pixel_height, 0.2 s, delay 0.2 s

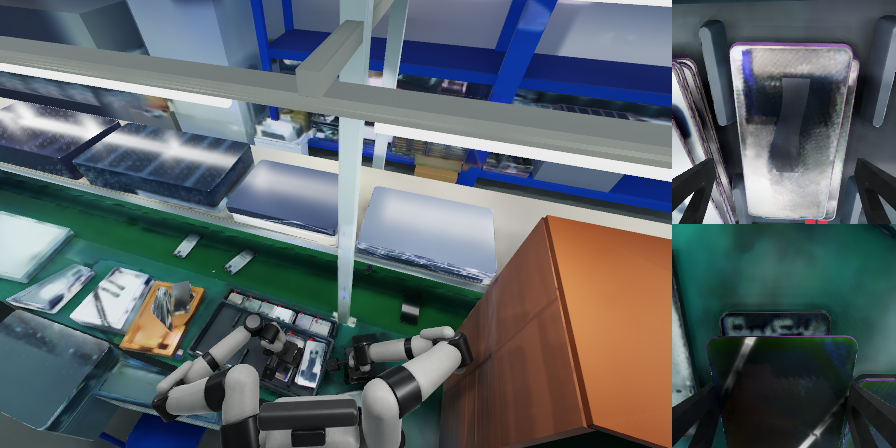R 73 1217 350, -5 100 2, -16 -3 99, 75. L -190 1178 379, 3 100 -2, -93 4 35, 88. Camera 1264, 0 74 67, 100 0 0

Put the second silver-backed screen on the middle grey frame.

R356370039499502497488 L286357084502502503502
